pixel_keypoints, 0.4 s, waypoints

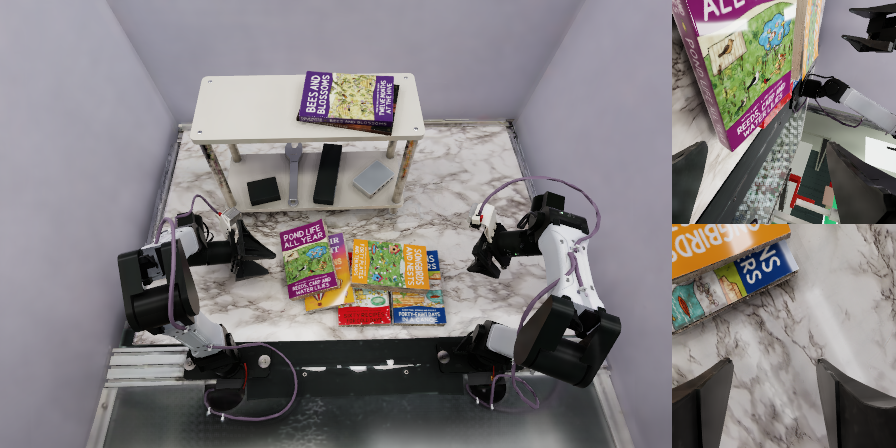R 342 77 900, -61 12 79, 43 -78 45, 64. L -174 92 923, 90 -5 44, 34 -54 -77, 86. Camera 945, 0 -49 -87

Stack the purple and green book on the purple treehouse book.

R688542499633570498643524501 L389565511442541508432572513
